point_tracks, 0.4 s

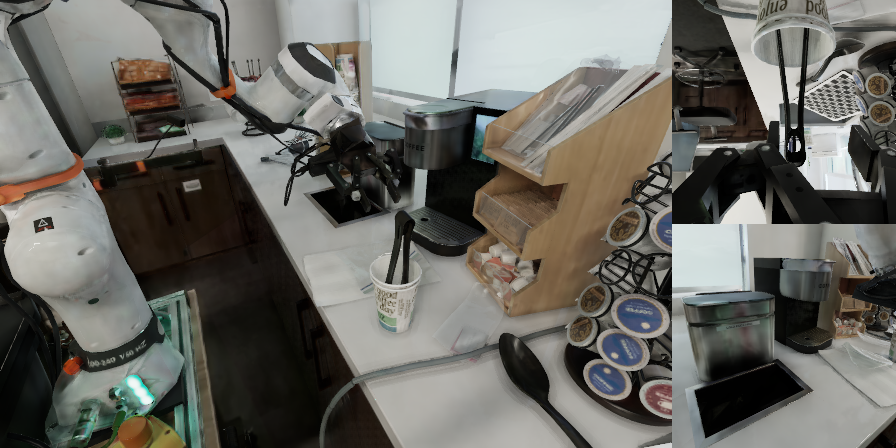R 79 -40 572, 36 84 -41, 93 -27 25, 54. Camera 480, -8 -87 -49
0: (354.9, 149.5, 0.621)
1: (362.0, 206.6, 0.563)
2: (400.1, 195.6, 0.581)

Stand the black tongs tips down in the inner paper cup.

0: (352.5, 145.1, 0.620)
1: (357.3, 201.6, 0.561)
2: (395.7, 192.4, 0.580)
